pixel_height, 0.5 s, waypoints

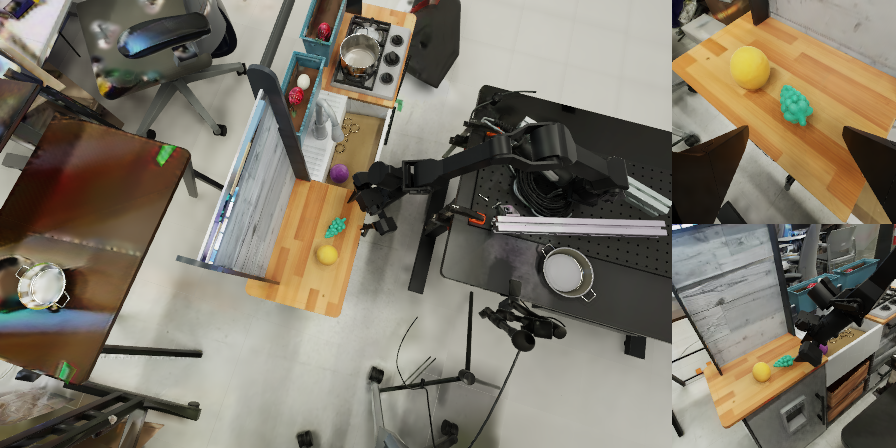R 64 908 233, -64 71 -29, -40 2 92, 84. Camera 991, 0 98 22, 100 0 0

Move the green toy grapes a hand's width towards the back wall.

R348217054500490500477
